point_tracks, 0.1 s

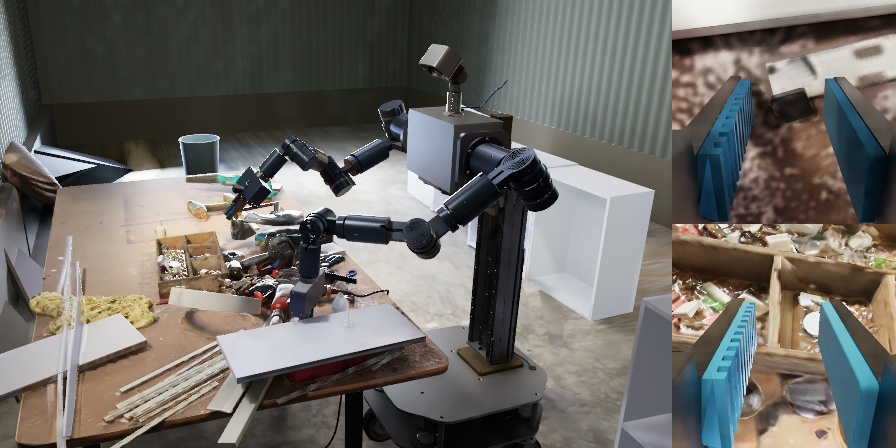R -349 -32 2023, -67 74 11, -36 -45 82, 23. L -85 298 1713, -7 94 35, 30 -31 90, 26. Camera 881, 0 -94 -34
0: (253.0, 187.0, 2.010)
1: (230.4, 217.2, 2.006)
2: (227.6, 211.5, 2.041)
10: (307.6, 292.8, 1.672)
11: (308.1, 327.9, 1.734)
12: (302.3, 335.8, 1.692)

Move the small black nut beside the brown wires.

0: (252.2, 186.8, 2.012)
1: (229.9, 217.2, 2.008)
2: (227.1, 211.4, 2.044)
10: (307.6, 292.7, 1.672)
11: (306.9, 329.5, 1.725)
12: (303.6, 333.8, 1.702)
